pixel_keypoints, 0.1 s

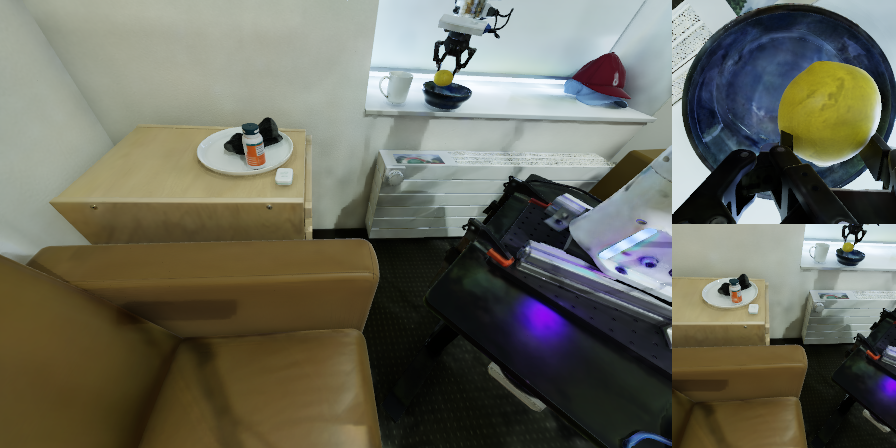R 406 -554 900, -5 63 77, -84 -44 30, 53. Camera 353, 5 -69 -72

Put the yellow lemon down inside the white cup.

R629193432616258459607255441
